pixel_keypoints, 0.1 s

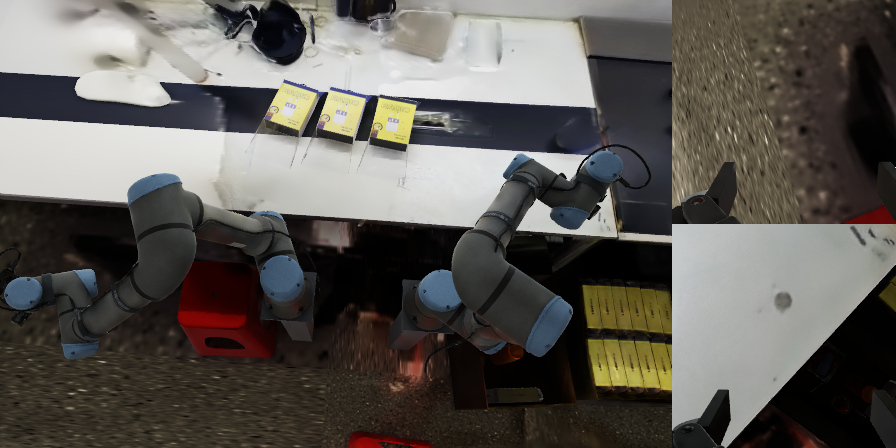R 684 -62 1396, 18 24 95, 62 73 -30, 88. L -877 227 1377, -46 21 87, 39 -83 40, 88. Camera 1475, 0 -37 -93

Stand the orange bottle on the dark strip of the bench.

R758514523732509521753554518 L198611500
